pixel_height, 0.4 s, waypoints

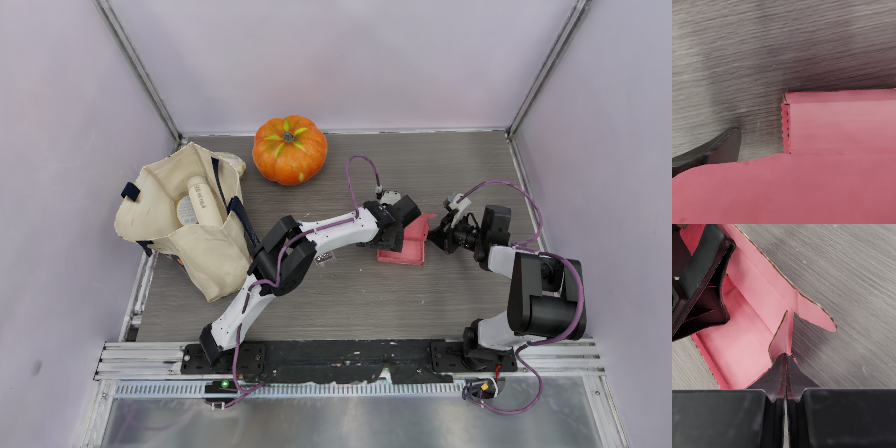R 241 899 485, -70 40 58, 68 15 72, 0. L 103 942 478, 5 88 46, 99 3 -15, 70. Camera 962, -2 87 50, 100 2 0

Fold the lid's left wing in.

R428234065498500501500 L377246011499501502501
